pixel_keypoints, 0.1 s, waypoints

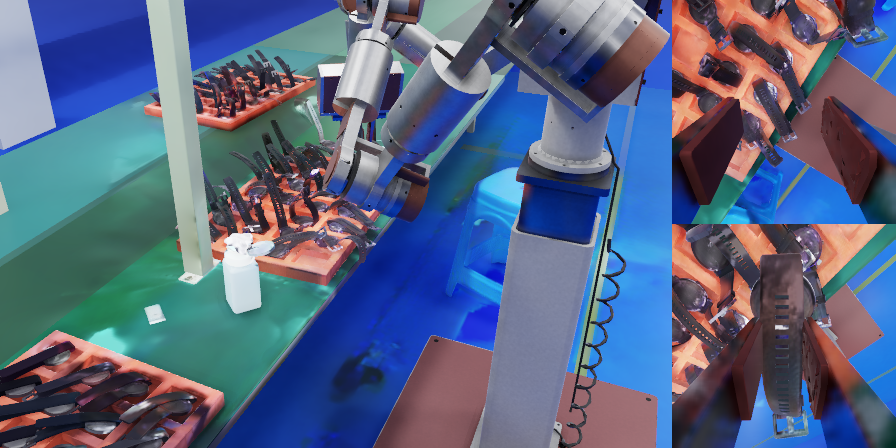R 69 -184 1431, 9 92 39, 94 -21 27, 19. L 39 -166 1278, -4 73 69, 99 -8 13, 44. Camera 701, 0 -87 -49

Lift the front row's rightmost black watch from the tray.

R514298458511384462523382456 L523295500538373500503377500
